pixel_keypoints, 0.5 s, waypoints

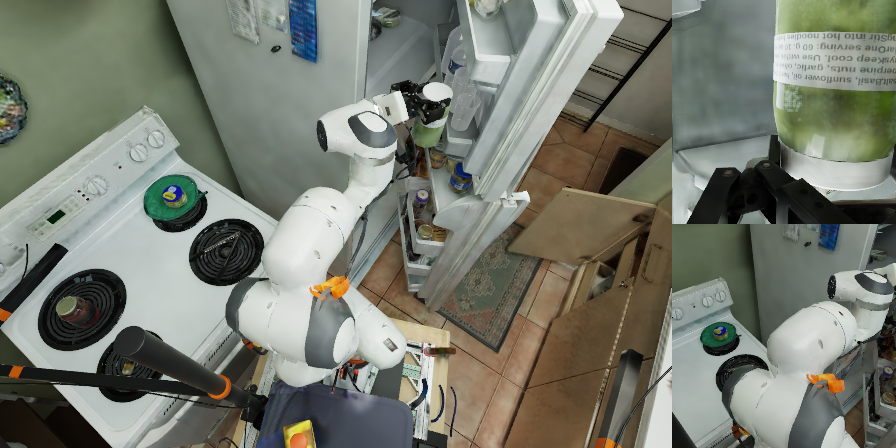R 255 -326 908, 84 -39 38, -54 -70 47, 74. Camera 1138, 0 -51 -86

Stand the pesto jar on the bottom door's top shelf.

R563386628603375630591357606
